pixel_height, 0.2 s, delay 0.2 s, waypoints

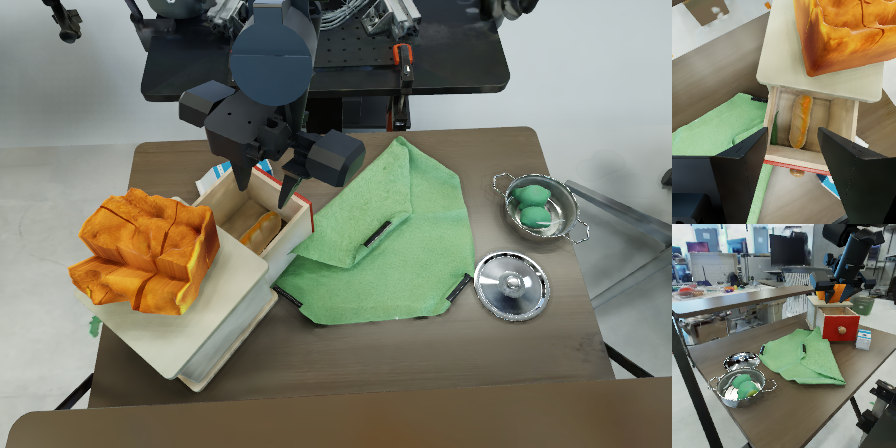R -78 422 257, -21 89 -41, -89 0 45, 46. Camera 563, 0 89 45, 100 0 0

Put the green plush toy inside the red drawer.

R454213094510453491501
